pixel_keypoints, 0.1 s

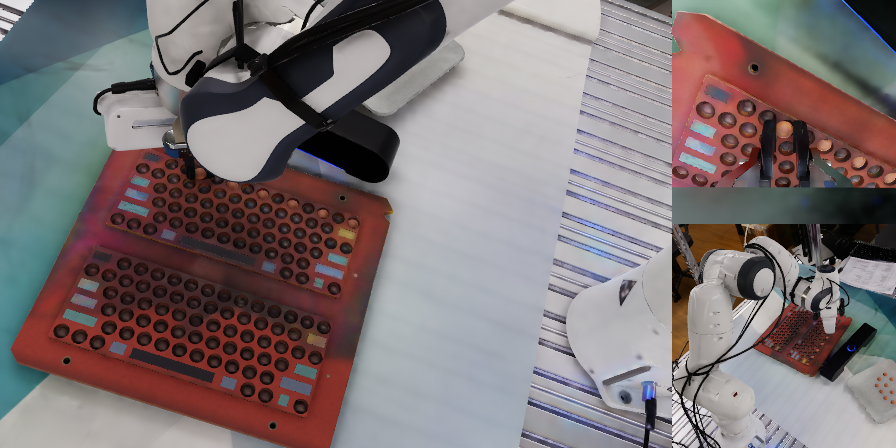R -169 -69 811, -18 47 86, 96 -13 27, 14. Camera 733, 18 -47 -87

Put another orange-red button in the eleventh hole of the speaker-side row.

R366324497356417499379413497
